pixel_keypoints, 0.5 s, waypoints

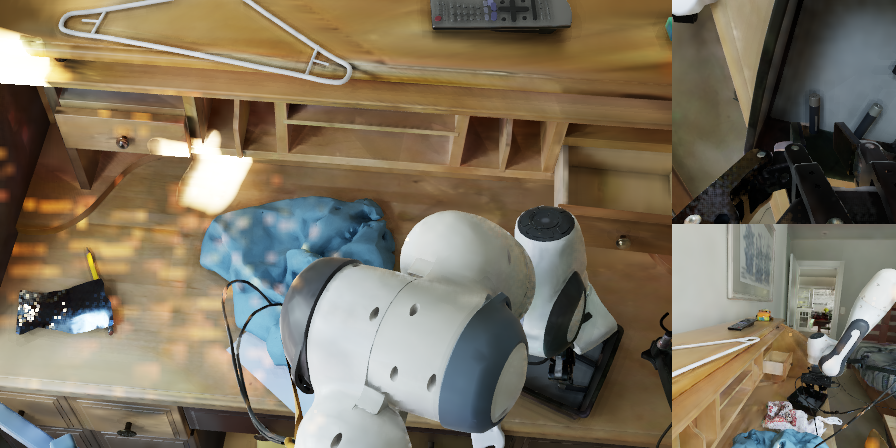R 341 214 1399, 24 64 73, 24 -77 59, 25. Camera 1352, 0 -56 -83

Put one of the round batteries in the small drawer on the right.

R730649502734732504737696502
